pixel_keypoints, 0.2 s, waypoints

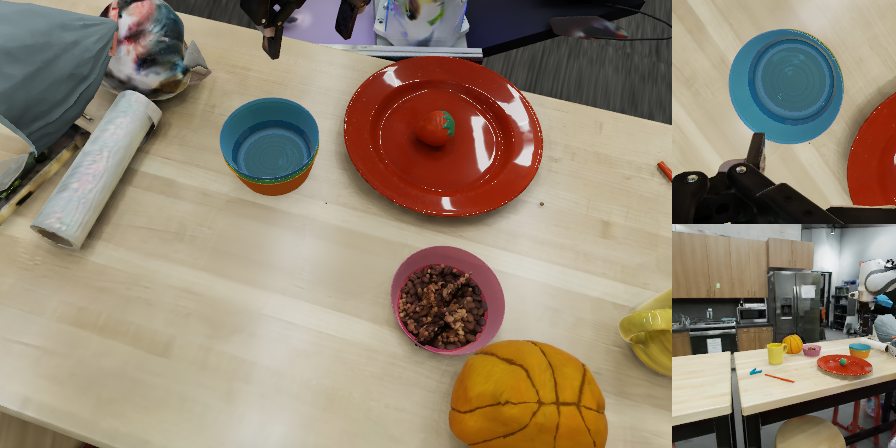R -30 -186 506, -21 55 81, 79 -39 48, 88. Camera 540, 0 -45 -89

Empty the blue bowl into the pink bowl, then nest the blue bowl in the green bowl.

done
